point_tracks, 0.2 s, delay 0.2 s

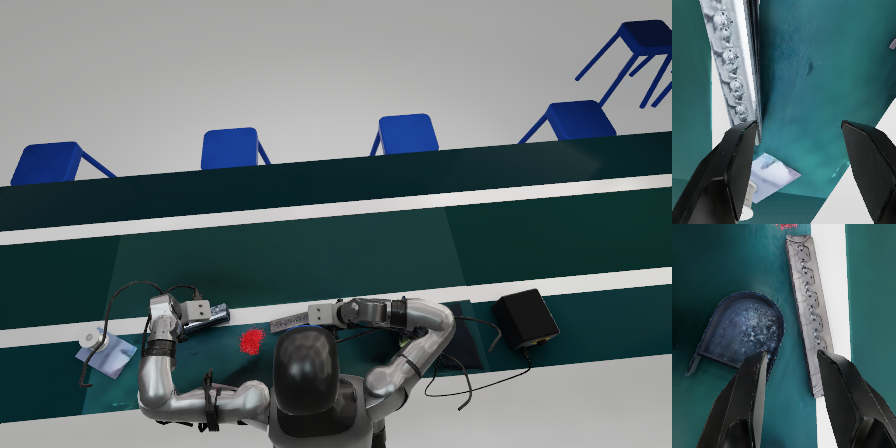R -38 262 1040, -57 37 73, -9 -92 38, 29. L -400 276 1015, -7 54 84, 31 81 -49, 51. Camera 1153, -2 -51 -86
0: (348.7, 313.4, 0.952)
1: (322.5, 331.7, 1.031)
2: (321.0, 312.9, 1.050)
10: (168.9, 314.2, 0.914)
11: (183.9, 343.2, 0.997)
12: (180.7, 317.4, 1.032)

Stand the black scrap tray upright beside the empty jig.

done
